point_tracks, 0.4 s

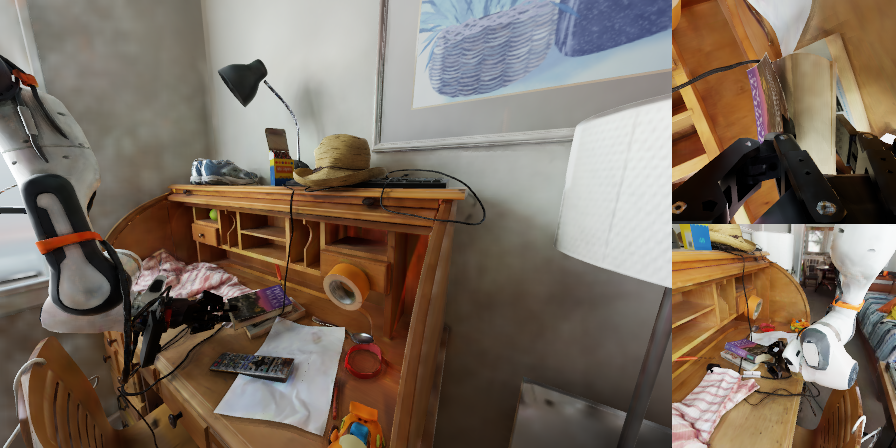R -300 256 615, 82 24 52, -43 85 29, 34. Camera 435, 1 -98 -19
0: (181.3, 312.5, 0.553)
1: (234.1, 306.4, 0.607)
2: (228.7, 320.1, 0.623)

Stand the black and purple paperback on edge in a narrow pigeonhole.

0: (173.2, 307.9, 0.544)
1: (225.2, 310.0, 0.601)
2: (223.1, 313.3, 0.611)
